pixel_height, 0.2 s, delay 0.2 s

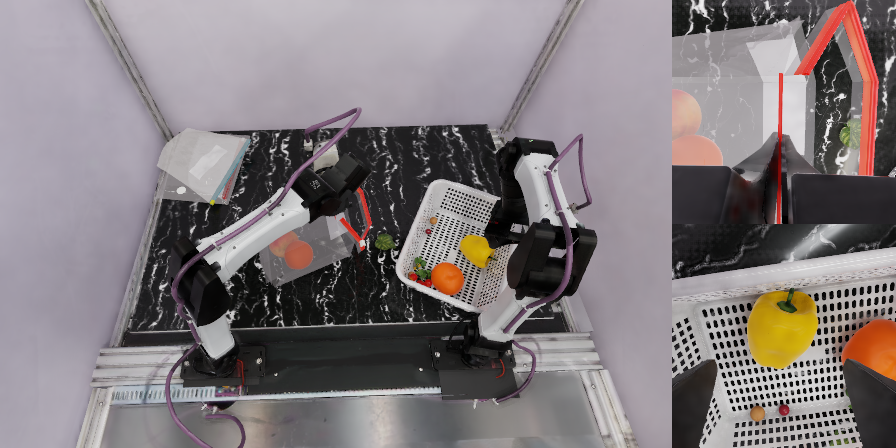R 413 796 450, 34 90 -26, -53 -4 -85, 88. L -11 736 503, -4 71 71, 98 -13 18, 1. Camera 954, 0 86 51, 100 0 0

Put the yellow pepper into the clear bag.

R491241106495501502501 L332201217500500500499
